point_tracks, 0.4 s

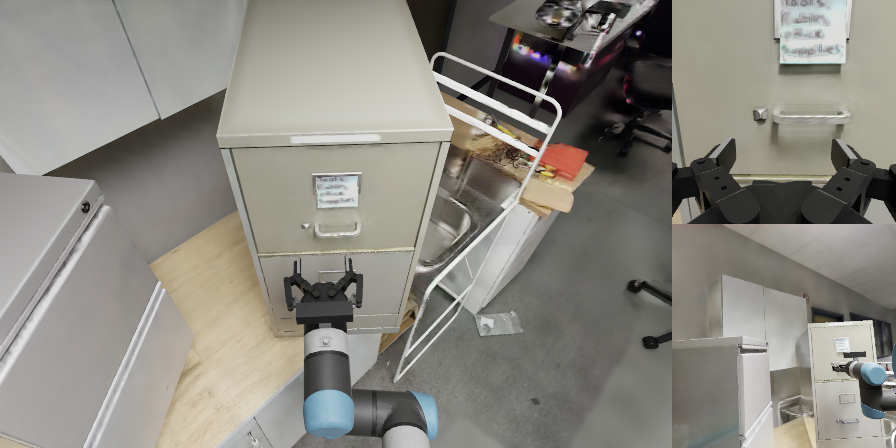R -26 73 788, -5 -77 63, 100 -4 3, 85. Camera 1177, 0 -63 -77
0: (325.0, 317.9, 0.712)
1: (295.9, 262.6, 0.787)
2: (349.7, 260.2, 0.790)

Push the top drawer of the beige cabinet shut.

done
